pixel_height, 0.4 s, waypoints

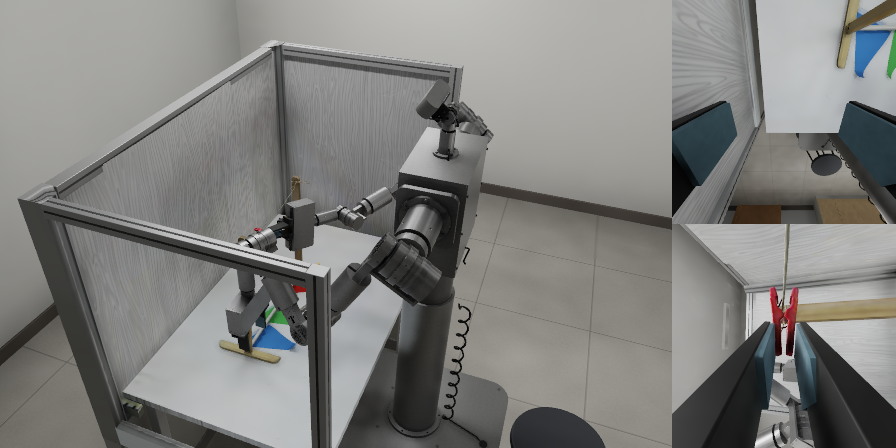R -196 1047 1482, -76 -15 -63, -5 98 -17, 14. L -225 1147 1149, 0 100 0, 37 0 93, 82. Camera 1484, 0 56 83, 100 0 0

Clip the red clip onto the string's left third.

R272233437500500500495 L253334337500500500500
